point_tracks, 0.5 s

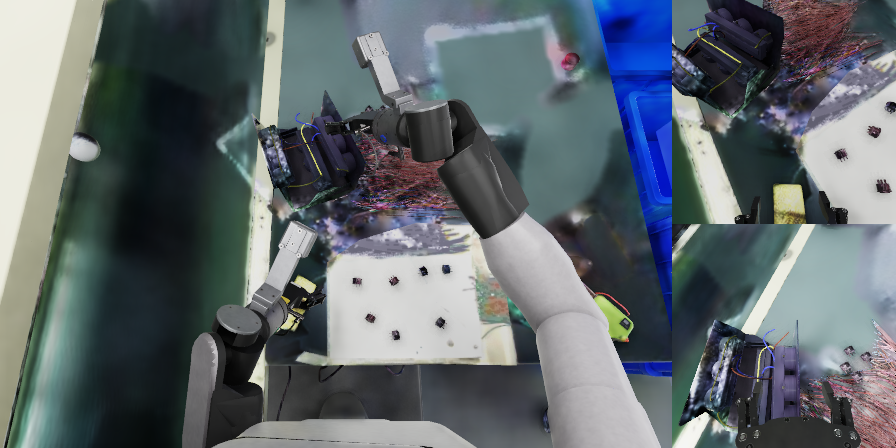R 25 -201 798, -42 -25 87, 89 -33 33, 70. L -67 111 777, 24 -16 96, 89 44 -15, 70. Camera 848, -1 -31 -95
0: (379.8, 123.2, 0.693)
1: (327.9, 126.9, 0.783)
2: (368.5, 115.5, 0.813)
10: (276.4, 304.2, 0.662)
11: (321.6, 293.3, 0.770)
12: (280.1, 271.5, 0.783)

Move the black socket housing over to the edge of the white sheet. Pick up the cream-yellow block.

0: (374.8, 131.5, 0.727)
1: (332.8, 131.5, 0.822)
2: (356.8, 124.7, 0.841)
10: (280.4, 305.8, 0.692)
11: (320.4, 294.0, 0.801)
12: (285.2, 275.5, 0.813)
